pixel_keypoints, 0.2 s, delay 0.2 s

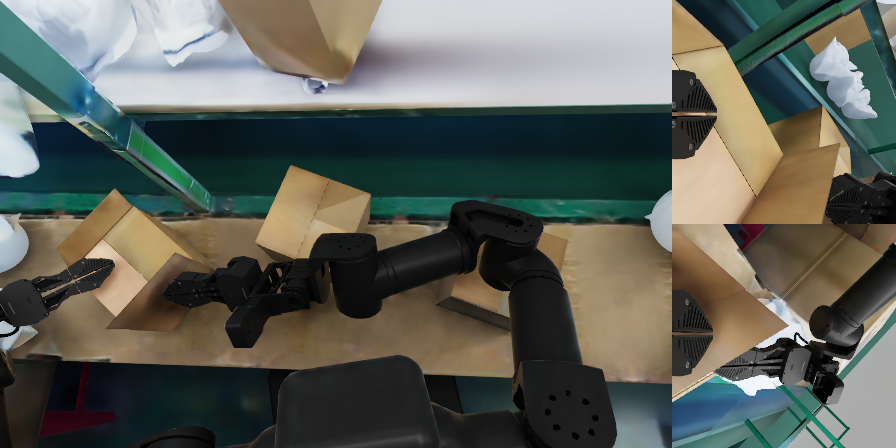R -293 121 804, -93 12 34, -27 -87 -41, 2. L -447 82 871, 77 -42 49, 44 90 8, 3. Camera 1043, -6 -26 -96

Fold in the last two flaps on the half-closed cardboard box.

R392592500338613498332595497 L207609502277573502270554502
